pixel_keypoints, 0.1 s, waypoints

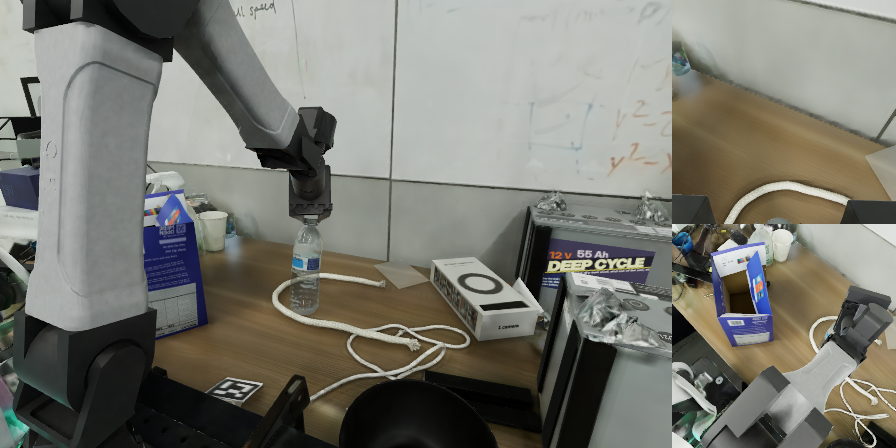R -53 -10 684, -5 20 98, 100 0 5, 26. Camera 419, -2 -94 -34

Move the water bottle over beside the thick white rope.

R475470499474492501483491499
